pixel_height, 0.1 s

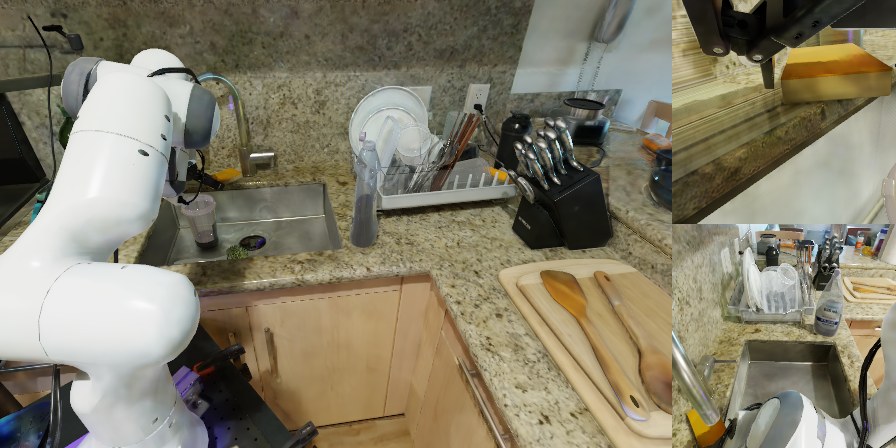R -405 575 1082, 38 67 63, 80 10 -59, 88. Camera 739, 0 57 82, 100 0 0

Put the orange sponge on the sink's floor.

R215181167501501497501
